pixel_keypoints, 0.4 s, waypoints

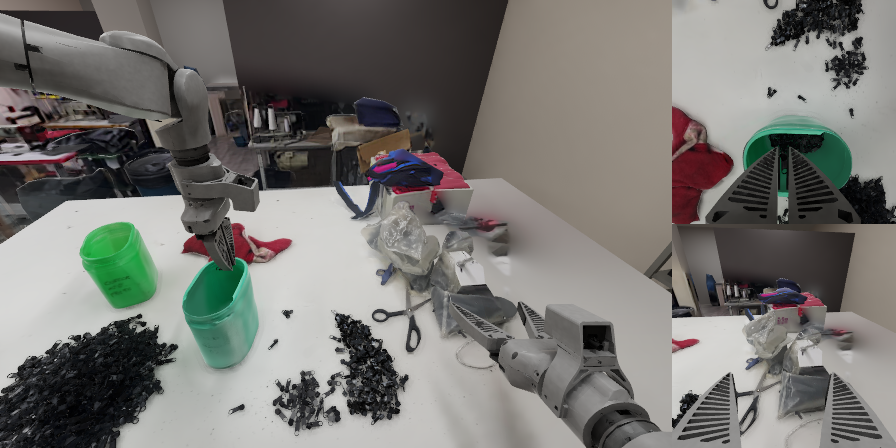R 284 158 508, -1 -22 98, 100 0 1, 119. L -235 85 590, 0 81 59, -3 59 -81, 10. Base. Camera 628, -1 -83 -55

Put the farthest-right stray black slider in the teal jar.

R696690500615626500686625500 L377547576390608575393597564 B500500500
